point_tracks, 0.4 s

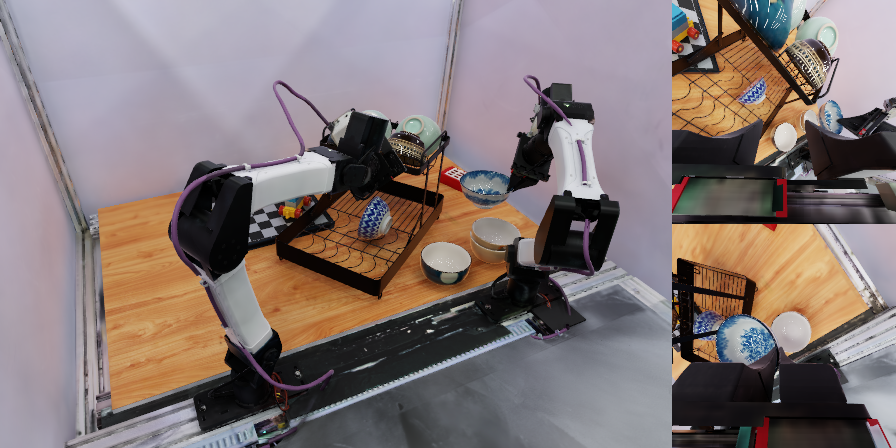R 398 -89 1086, -8 28 96, 94 35 -3, 4. L 97 -100 1021, 23 -20 95, 81 -51 -30, 68. Camera 775, 0 -81 -58
0: (538.1, 163.1, 0.971)
1: (507.4, 182.6, 1.086)
2: (517.6, 186.4, 1.086)
10: (372.9, 183.3, 0.907)
11: (399.2, 165.3, 1.008)
12: (364.7, 187.6, 1.034)

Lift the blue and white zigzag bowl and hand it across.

0: (528.9, 166.5, 1.034)
1: (508.0, 183.1, 1.151)
2: (515.7, 187.0, 1.148)
10: (384.0, 203.0, 0.943)
11: (398.4, 182.0, 1.053)
12: (371.4, 211.3, 1.070)
